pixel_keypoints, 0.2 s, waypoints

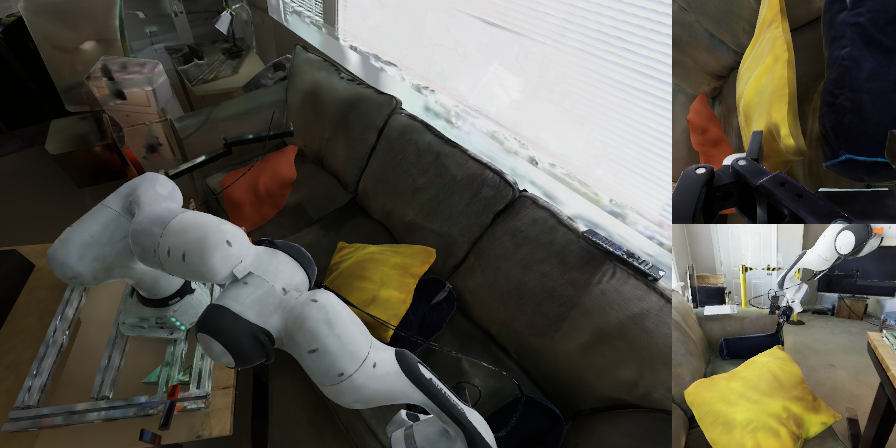R 192 360 851, -1 -42 91, 34 85 40, 88. Camera 1353, 0 -63 -78

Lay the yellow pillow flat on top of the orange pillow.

R581772520565689518575727516
